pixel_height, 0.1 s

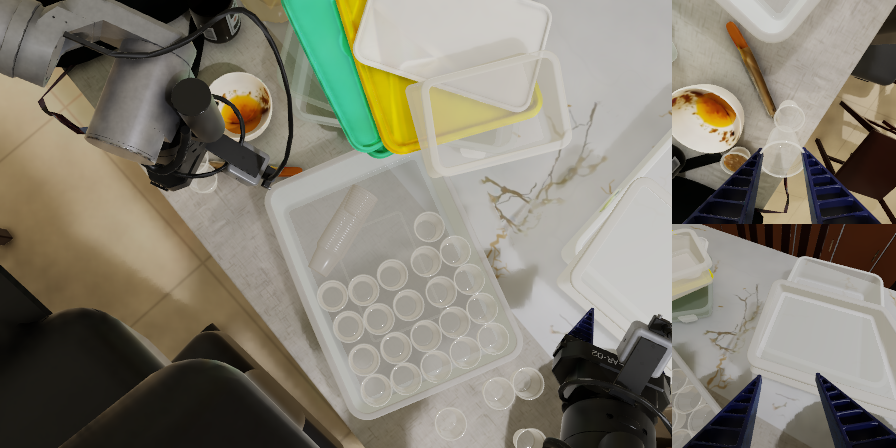R 336 789 -1, 36 61 70, 91 -9 -39, 55. L -190 848 218, 0 100 0, -42 0 -91, 40. Camera 965, 0 99 15, 100 0 0

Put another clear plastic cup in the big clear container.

R614324176500500500501 L217165114500488500498
